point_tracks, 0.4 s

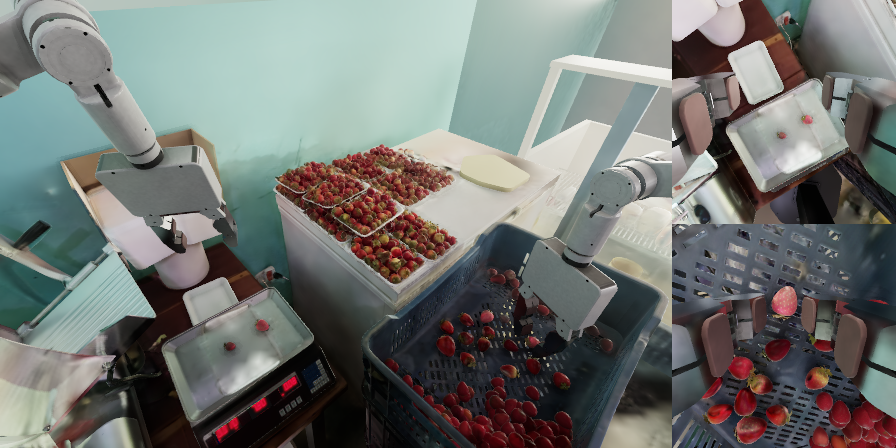R 485 293 795, 7 80 60, 23 58 -78, 49. L -293 40 727, -4 50 87, 99 -9 10, 102. Base. Camera 874, -1 -78 -62
0: (547.2, 311.4, 0.723)
1: (521.6, 330.2, 0.822)
2: (541.3, 354.3, 0.768)
10: (188.0, 214.1, 0.624)
11: (234.4, 239.2, 0.733)
12: (179.1, 244.3, 0.722)
base: (0.000, 0.000, 0.000)

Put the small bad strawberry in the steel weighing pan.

0: (546.6, 312.3, 0.725)
1: (521.8, 331.8, 0.822)
2: (539.9, 354.0, 0.772)
10: (187.9, 214.1, 0.624)
11: (234.2, 239.2, 0.733)
12: (179.5, 244.3, 0.722)
